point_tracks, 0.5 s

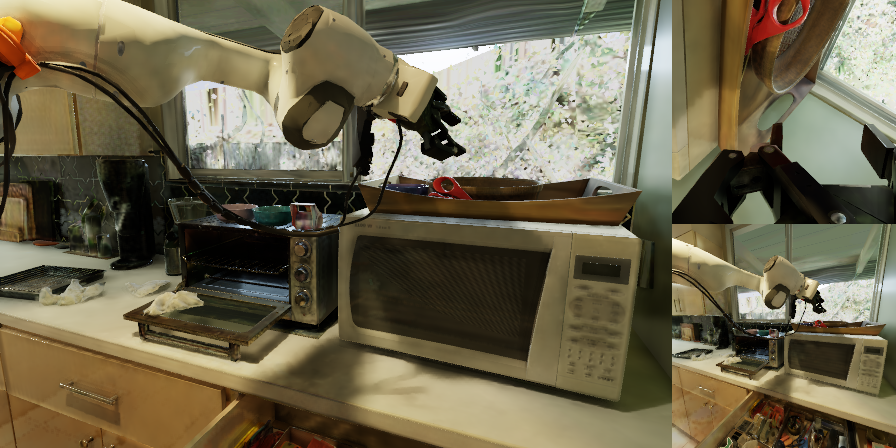R 215 -155 682, 76 26 60, 0 -92 40, 62. Camera 431, 0 -98 -18
0: (413.9, 106.9, 0.611)
1: (459.8, 156.5, 0.666)
2: (454.0, 118.4, 0.699)

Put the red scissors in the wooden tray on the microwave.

0: (414.9, 106.0, 0.611)
1: (461.0, 155.4, 0.666)
2: (455.0, 117.2, 0.699)
